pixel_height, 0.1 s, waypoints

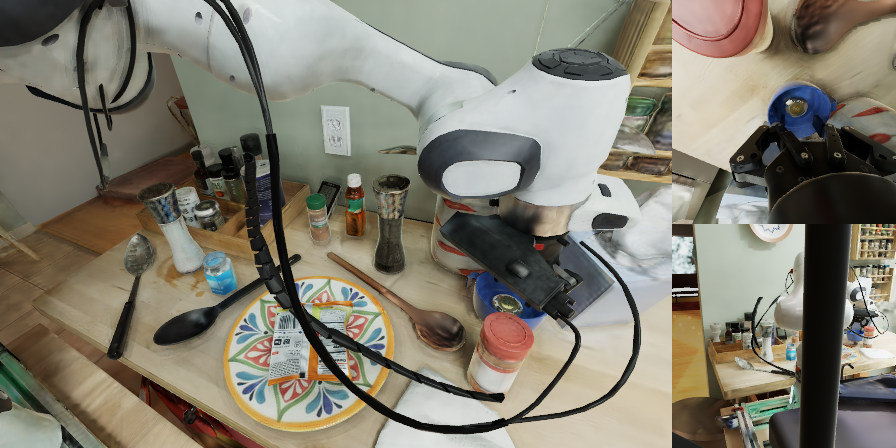R 255 395 340, 16 98 14, -46 -5 89, 54. Camera 449, -5 59 81, 100 8 0

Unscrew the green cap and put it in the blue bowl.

R481263114499501501500
